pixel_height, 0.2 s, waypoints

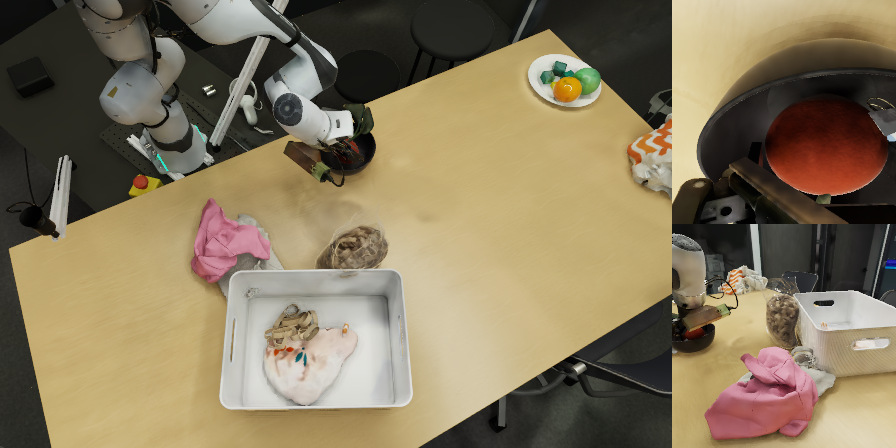R 30 1048 757, 38 87 32, -71 5 71, 87. Camera 1104, 0 90 44, 100 0 0

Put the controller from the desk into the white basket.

R336141107500499501501
